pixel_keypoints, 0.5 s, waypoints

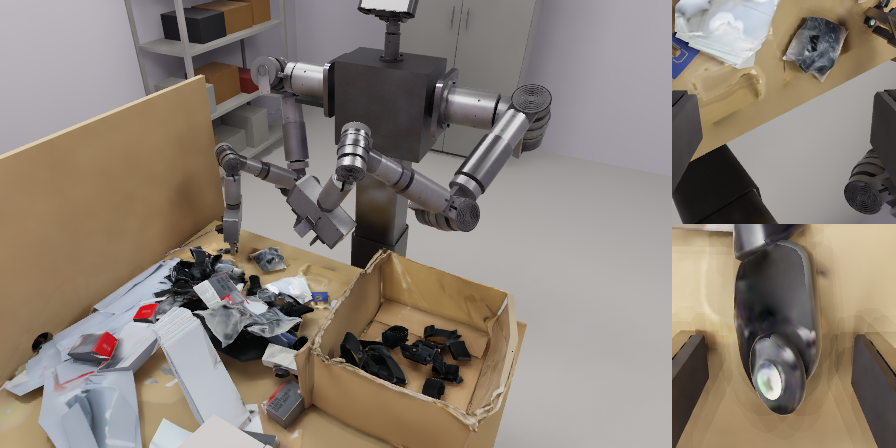R -330 75 1552, -10 82 56, -8 -56 82, 42. L -73 21 1143, -34 41 85, -68 -73 8, 49. Camera 957, 0 -83 -56

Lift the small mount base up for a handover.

R397490500397543502398529497 L485480501461499500478527501
